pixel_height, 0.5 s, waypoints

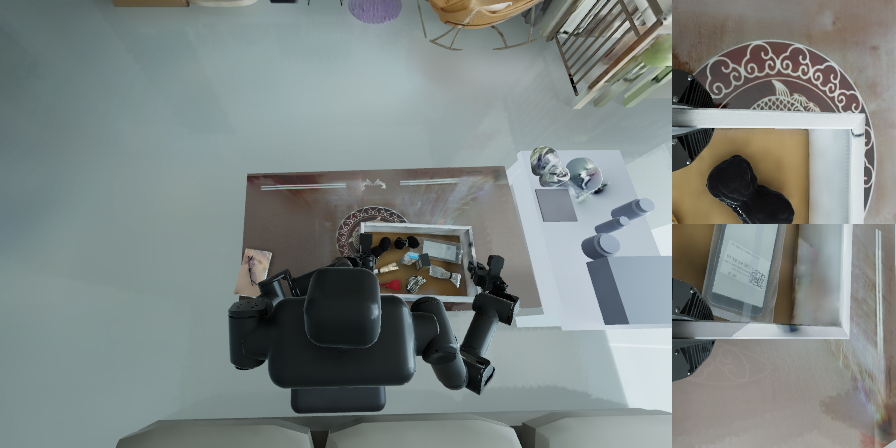R 620 1299 281, 2 77 64, 100 0 -3, 12. L 129 1297 317, 2 91 42, 100 -1 -3, 12. Camera 1412, 1 94 34, 100 -1 0

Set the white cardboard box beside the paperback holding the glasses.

R430265110500497500488 L319259115499496501488
